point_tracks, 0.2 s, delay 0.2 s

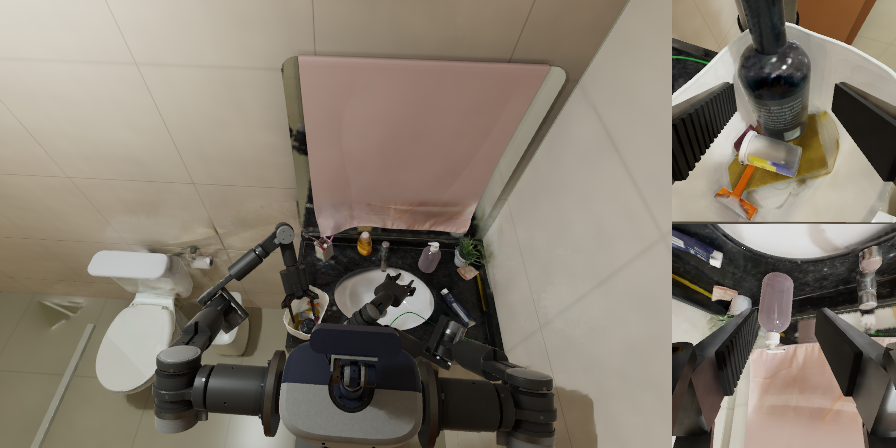R 249 201 1316, 45 -14 88, -84 -41 36, 43. L -115 341 1319, 20 96 21, -96 23 -17, 68. Camera 1383, 0 -57 -82
0: (394.6, 289.8, 1.210)
1: (413.0, 283.9, 1.304)
2: (397.1, 275.7, 1.327)
10: (296.9, 287.9, 1.293)
11: (292.2, 321.9, 1.311)
12: (316.0, 315.1, 1.326)

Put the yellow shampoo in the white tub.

0: (394.6, 289.8, 1.210)
1: (413.1, 283.9, 1.304)
2: (397.0, 275.6, 1.327)
10: (295.1, 280.5, 1.268)
11: (290.2, 315.2, 1.287)
12: (314.8, 308.3, 1.302)
